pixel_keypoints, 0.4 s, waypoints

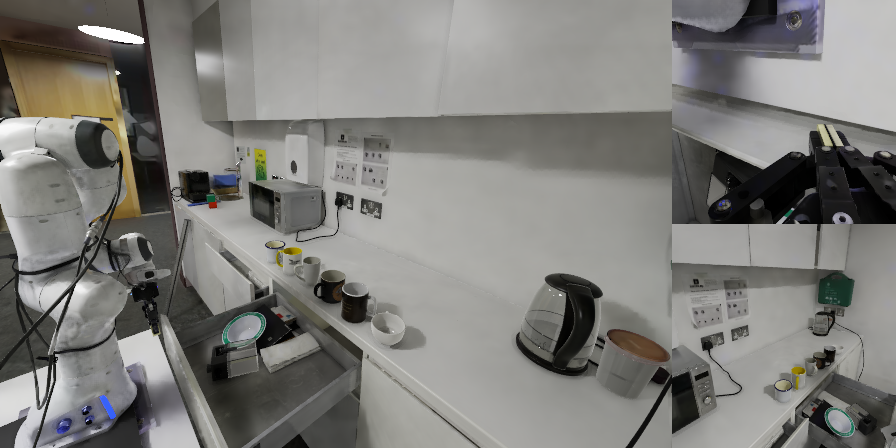R -603 362 912, 35 93 -15, -57 34 75, 1. Camera 571, 4 -95 -31

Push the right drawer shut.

R319606512328656508327658516
